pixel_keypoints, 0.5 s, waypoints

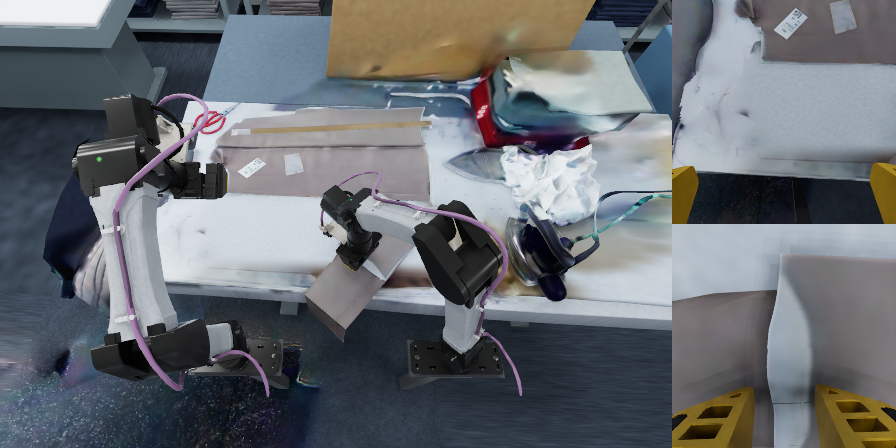R 59 87 930, 5 49 87, 63 -69 35, 30. L -275 -78 692, 1 -2 100, 100 1 -1, 93. Camera 880, -2 -47 -88

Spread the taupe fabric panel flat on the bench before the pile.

R523522512518560514526544509
